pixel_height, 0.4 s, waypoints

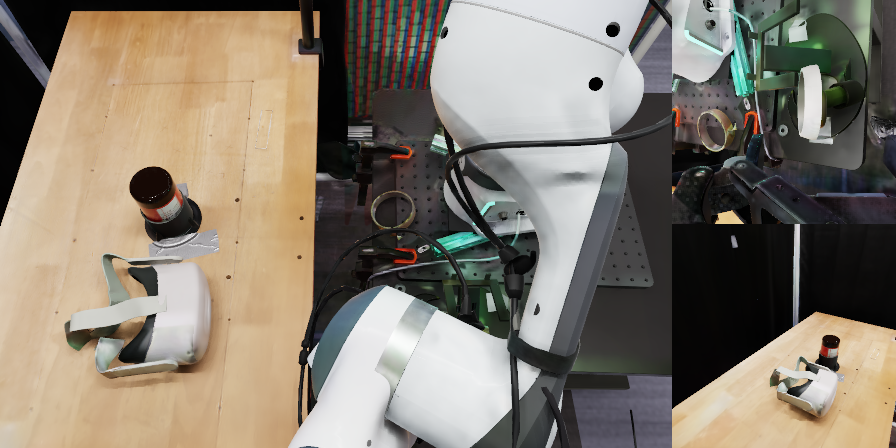R 111 684 165, 36 79 50, 2 53 -85, 87. Camera 860, 0 89 45, 100 0 0

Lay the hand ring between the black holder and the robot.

R423343160501499500484
